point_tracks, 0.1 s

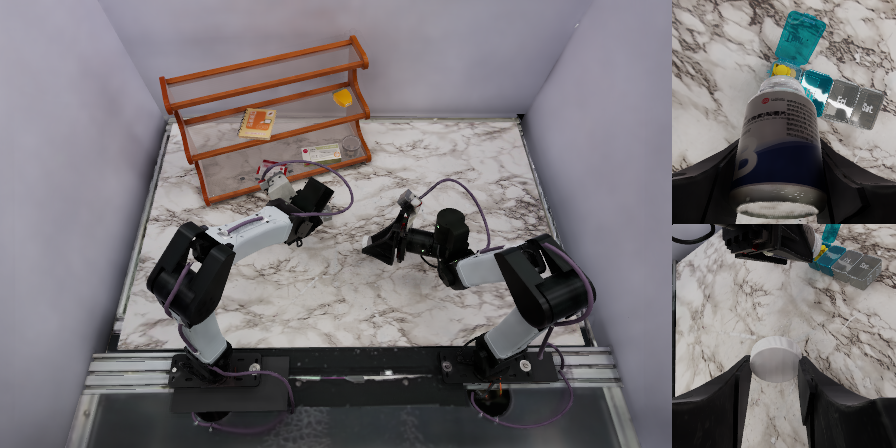R 82 46 960, -94 -21 27, 34 -53 78, 39. L -94 4 1032, -20 -14 97, 82 -56 9, 49. Camera 962, 1 -49 -87
0: (420.1, 254.8, 0.927)
1: (366.7, 250.5, 0.937)
2: (373.5, 236.6, 0.983)
10: (305.3, 233.3, 0.916)
11: (310.5, 218.2, 1.035)
12: (288.2, 233.3, 1.029)

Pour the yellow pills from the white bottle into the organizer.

0: (420.1, 254.8, 0.927)
1: (367.6, 248.8, 0.943)
2: (372.7, 238.3, 0.977)
10: (305.6, 232.4, 0.914)
11: (308.3, 217.2, 1.032)
12: (290.6, 229.4, 1.028)
